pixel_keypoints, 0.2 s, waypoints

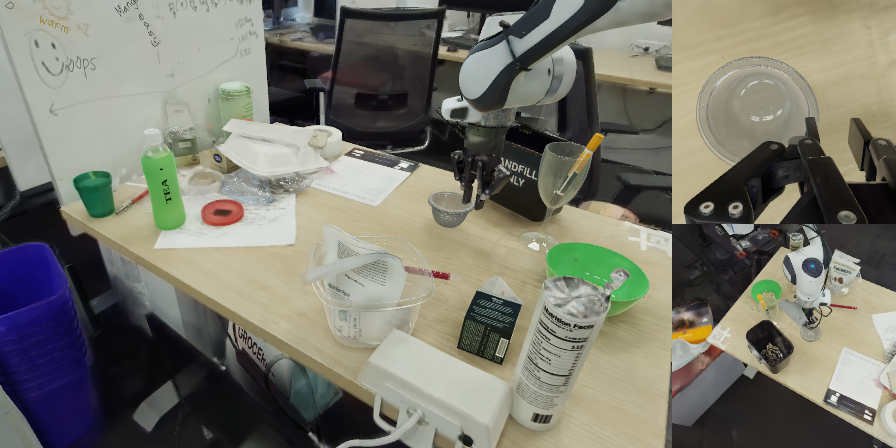R 278 -47 907, -1 86 52, 58 43 -70, 28. Camera 522, 2 -85 -53

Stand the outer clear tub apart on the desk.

R642391516622464519641479516
